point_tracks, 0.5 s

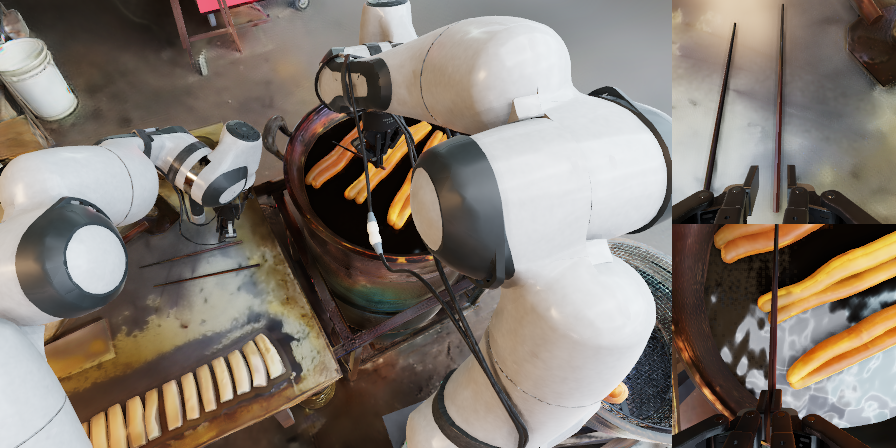R 95 -142 933, 4 61 79, 87 -41 28, 7. L -292 25 1050, -33 58 74, -31 -81 50, 28. Camera 965, 0 -54 -84
0: (380.1, 118.5, 0.838)
1: (372.6, 163.6, 0.930)
2: (382.5, 159.2, 0.937)
10: (228.3, 204.7, 0.961)
11: (220.3, 226.2, 1.062)
12: (223.4, 241.5, 1.038)

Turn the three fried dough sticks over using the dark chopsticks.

0: (326.3, 163.5, 0.736)
1: (316.3, 205.4, 0.831)
2: (321.6, 199.0, 0.842)
10: (166.2, 196.6, 0.762)
11: (169.7, 218.1, 0.872)
12: (162.8, 237.5, 0.846)
